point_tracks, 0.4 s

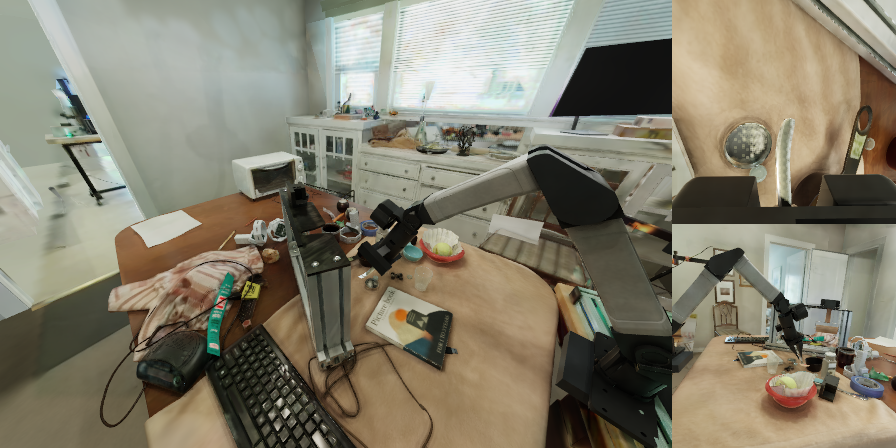R 139 129 697, -39 69 61, -64 -68 36, 10. Camera 516, -1 -86 -51
0: (399.9, 239.8, 0.624)
1: (382.0, 266.9, 0.692)
2: (375.5, 260.0, 0.702)

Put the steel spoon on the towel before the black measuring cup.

0: (402.9, 244.2, 0.627)
1: (382.5, 269.5, 0.695)
2: (378.2, 264.9, 0.702)
